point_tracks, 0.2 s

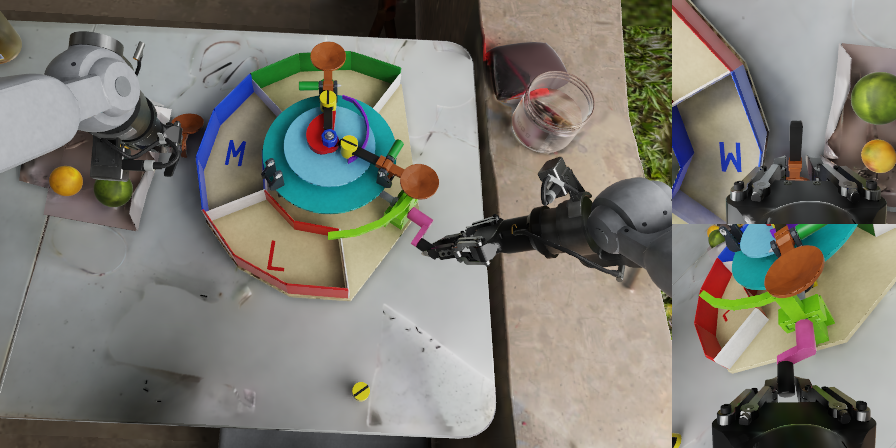R 149 41 890, -75 18 64, 51 -46 72, 18. L -271 -121 935, 1 11 99, -100 -6 2, 22. Camera 896, 0 -37 -93
0: (502.4, 237.6, 0.813)
1: (425.9, 256.0, 0.876)
2: (435.6, 243.9, 0.904)
10: (146.1, 130.6, 0.816)
11: (158.8, 149.7, 0.935)
12: (183.9, 151.2, 0.934)

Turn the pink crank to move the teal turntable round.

0: (502.9, 236.9, 0.822)
1: (429.6, 252.4, 0.892)
2: (434.6, 246.2, 0.907)
10: (146.0, 130.5, 0.815)
11: (159.0, 149.7, 0.935)
12: (183.7, 151.2, 0.934)
